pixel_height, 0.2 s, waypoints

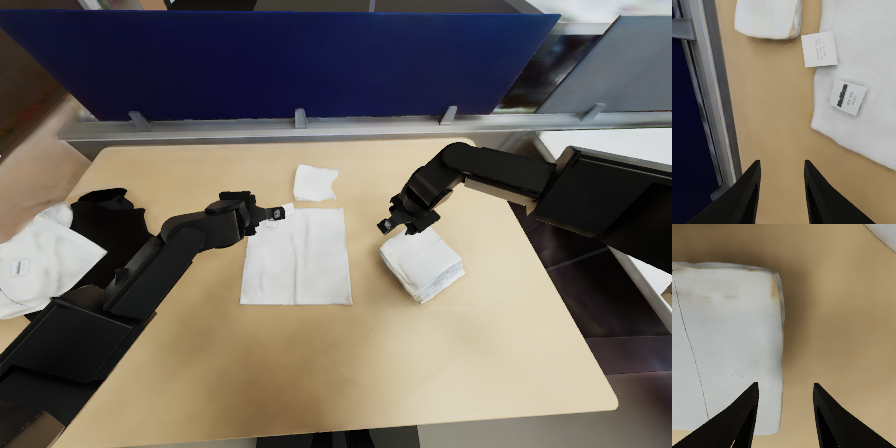R 185 488 278, -2 100 3, -56 -4 83, 40. L -216 464 322, -3 67 74, 4 74 -67, 31. Base. Camera 593, 1 87 50, 100 -2 0

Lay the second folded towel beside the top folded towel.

R403226105500500500501 L250206128500500500501 B500500500
